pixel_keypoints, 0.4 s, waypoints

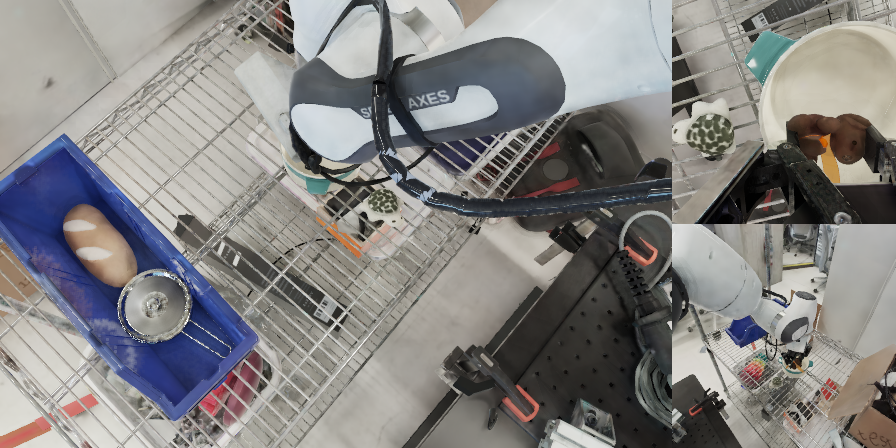R 0 -120 779, 1 37 93, -54 -78 31, 48. Camera 748, 0 -35 -94

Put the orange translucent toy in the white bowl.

R494308537501388541491367524
